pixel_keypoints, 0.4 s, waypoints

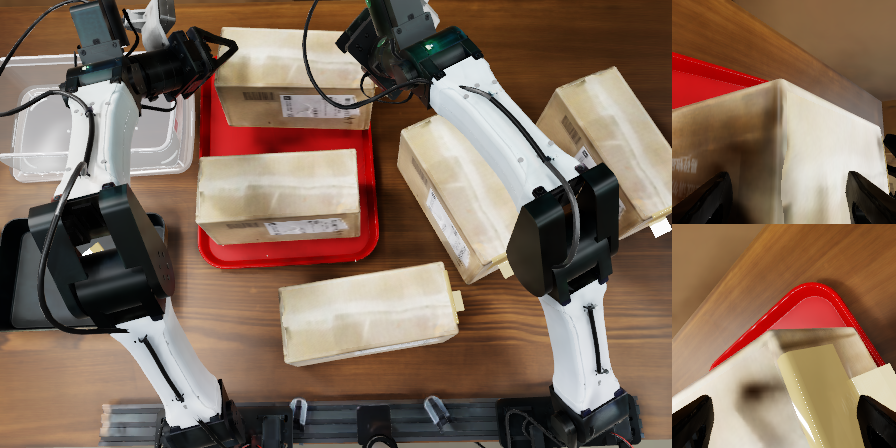R 45 -262 870, -28 -31 91, 70 58 41, 72. L -175 -254 857, 65 -40 65, 60 -25 -76, 57. Camera 920, -2 -30 -95

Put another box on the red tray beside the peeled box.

R535307465477272461519325468 L308340477392292466373320469
